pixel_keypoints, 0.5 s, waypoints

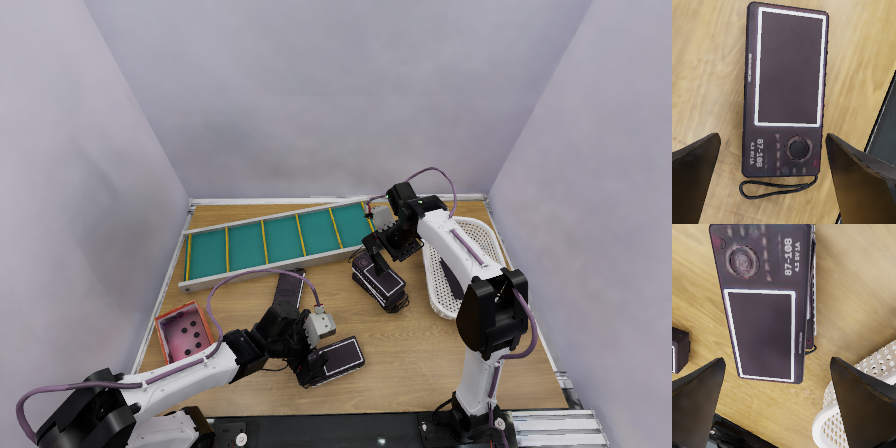R 146 110 862, -31 46 83, 77 -39 50, 86. L -48 331 786, 72 28 64, 39 60 -70, 86. Camera 887, -1 -62 -78

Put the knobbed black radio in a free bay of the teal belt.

R574533500538573497566545502 L443692498491721497476664496
